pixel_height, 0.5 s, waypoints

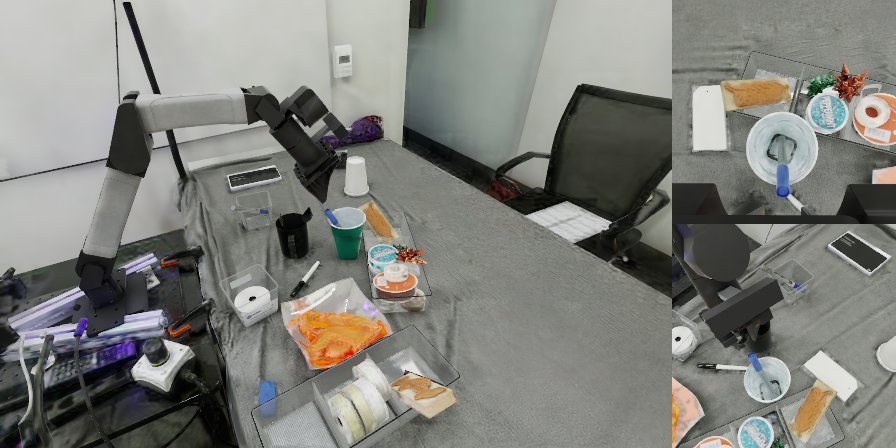R -61 417 720, 53 83 14, 27 -1 -96, 32. Camera 617, -3 57 82, 100 5 0

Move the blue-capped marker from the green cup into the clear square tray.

R319202182501495498542
